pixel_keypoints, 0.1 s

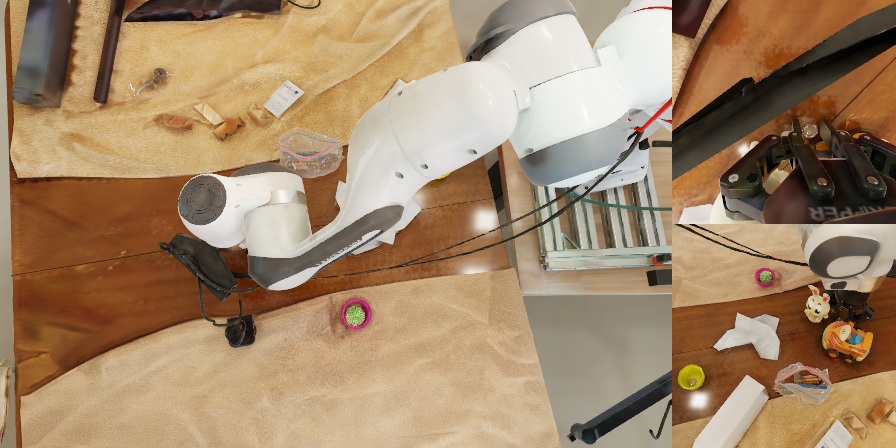R -178 42 975, 1 22 98, -75 -64 15, 31. Camera 974, 0 -21 -98

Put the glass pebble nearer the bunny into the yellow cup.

R402514503422541503406520502
